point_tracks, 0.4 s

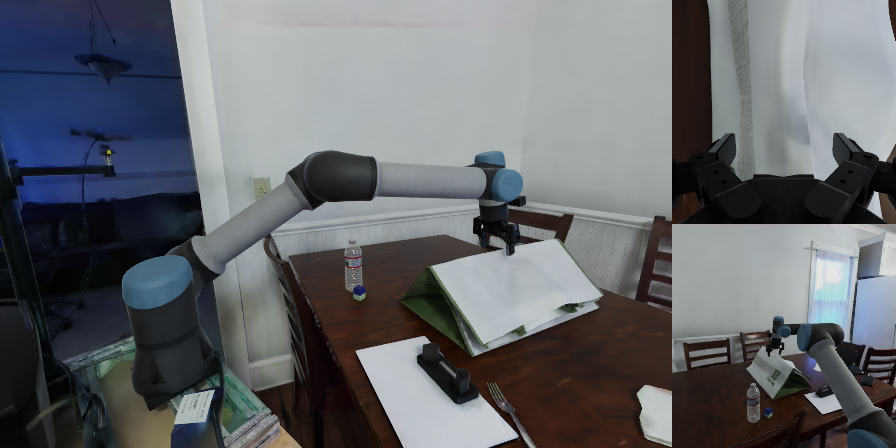R 507 79 883, 23 93 29, 37 19 -91, 85. Camera 485, -5 -97 -22
0: (493.7, 213.4, 0.848)
1: (482.3, 244.8, 0.930)
2: (512.1, 253.9, 0.835)

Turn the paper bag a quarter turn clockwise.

0: (493.6, 213.5, 0.850)
1: (482.3, 244.8, 0.933)
2: (512.1, 253.8, 0.837)
